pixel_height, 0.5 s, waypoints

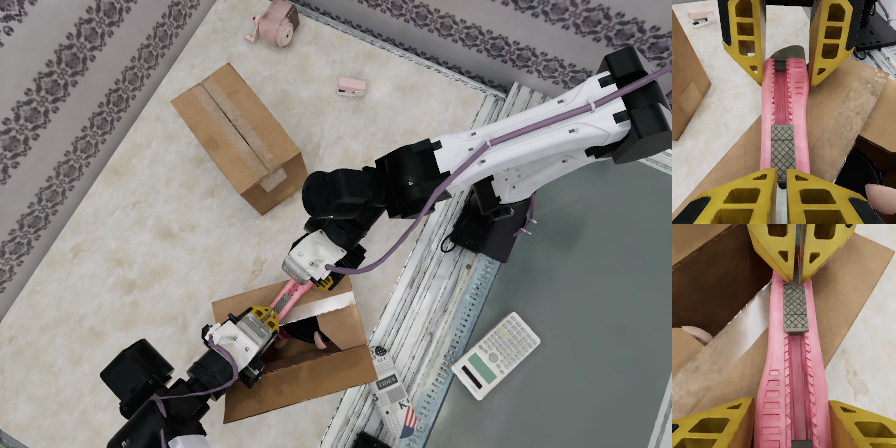R -57 591 44, -54 62 -57, -75 -6 66, 34. L -116 579 -23, 56 50 66, 76 1 -65, 3. Camera 767, -2 98 21, 100 2 0

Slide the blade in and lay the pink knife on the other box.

R305278185491495511466 L284310158491500501499
